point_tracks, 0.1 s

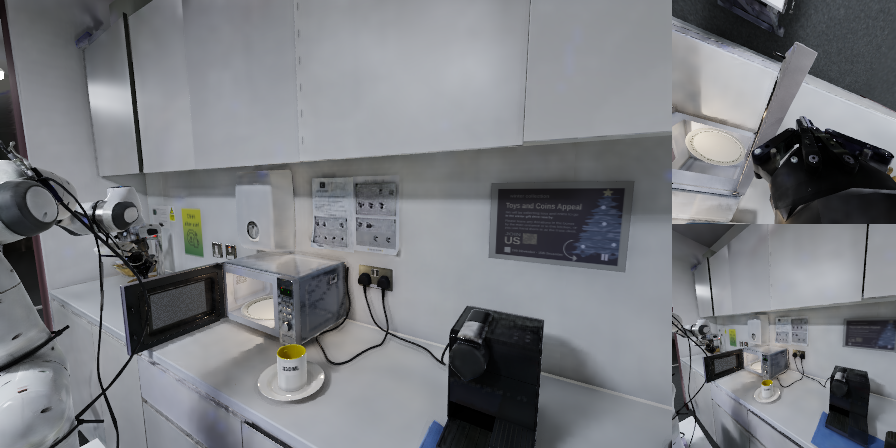R -679 205 1133, 6 95 30, -97 -2 25, 0. Camera 574, -2 -99 -13
0: (136.9, 250.3, 1.097)
1: (147.5, 281.8, 1.131)
2: (142.9, 281.5, 1.136)

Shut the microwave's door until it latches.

0: (137.8, 250.4, 1.100)
1: (148.5, 281.9, 1.133)
2: (143.9, 281.5, 1.138)
